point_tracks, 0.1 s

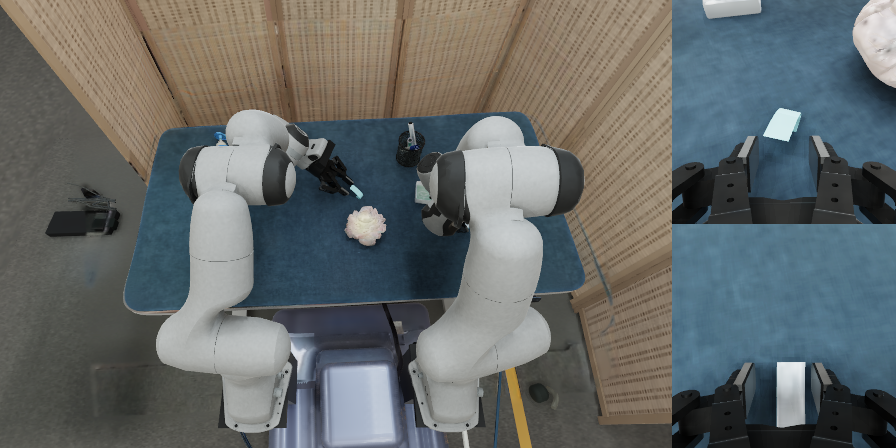R 405 -6 1240, 51 46 73, -15 88 -45, 40. L 33 -126 1303, 73 52 44, -34 84 -43, 36. Camera 1126, -2 -46 -89
0: (452.9, 203.2, 1.153)
1: (464.0, 214.0, 1.254)
2: (464.0, 230.5, 1.227)
10: (318.9, 165.0, 1.251)
11: (343.3, 192.9, 1.291)
12: (348.7, 179.7, 1.315)

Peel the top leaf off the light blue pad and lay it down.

0: (452.9, 203.6, 1.150)
1: (464.0, 214.5, 1.250)
2: (463.9, 231.0, 1.223)
10: (318.7, 165.1, 1.248)
11: (343.0, 193.1, 1.288)
12: (348.5, 179.9, 1.312)
